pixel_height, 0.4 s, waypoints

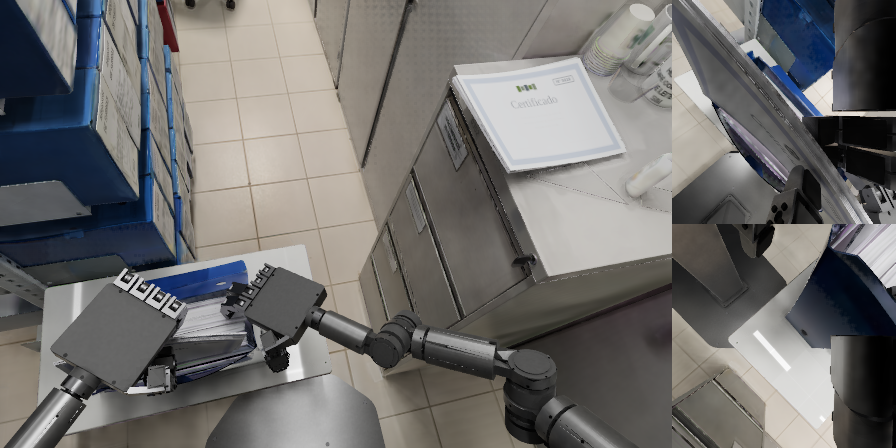R -43 947 189, 12 95 -27, 24 -30 -92, 138, tips -103 -8 162, -194 -156 135, -171 -178 129, -51 -80 43, -35 -101 41. L -232 801 144, -12 99 -3, -24 0 97, 3, tips -113 70 129, -106 84 126, -72 83 102, -47 84 40, -29 104 40. Camera 1191, 9 89 45, 99 -11 0

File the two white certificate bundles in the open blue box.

R272338238501500499499t500499500i502502497m502503497r500500500l500500499 L163345384501500500497t500500500i500500500m500500498r500500500
